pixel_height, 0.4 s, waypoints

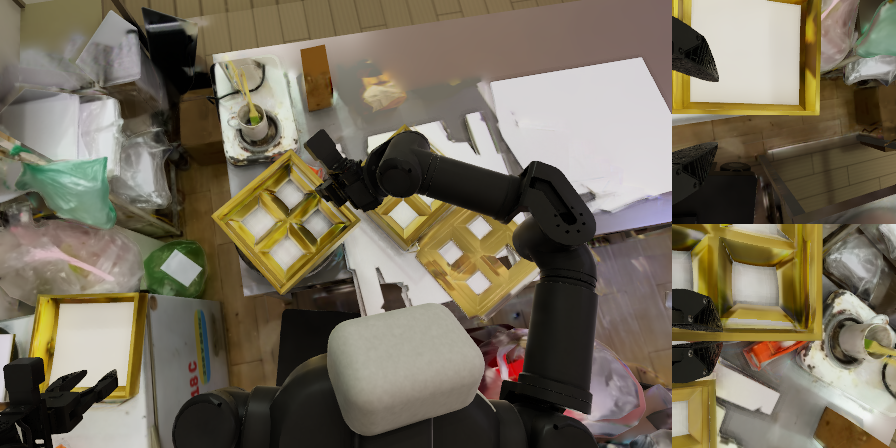R -30 907 317, -32 89 33, 73 1 69, 8. L -522 897 -123, 0 93 37, 100 -1 2, 61. Camera 1102, 0 97 23, 100 0 0

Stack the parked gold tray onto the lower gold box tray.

R323183201501501501492 L100373205500500500501
